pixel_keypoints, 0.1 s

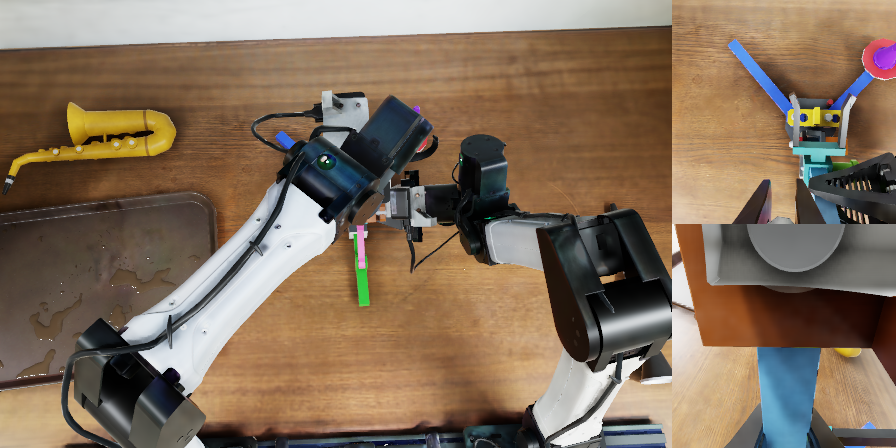R 38 -23 824, -99 3 12, -5 -99 -11, 17. L 7 -71 734, -7 -22 97, 99 -10 5, 12. Camera 890, 0 -36 -93

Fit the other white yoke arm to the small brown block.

R607472498525488498525464499 L514447515513427514494430513
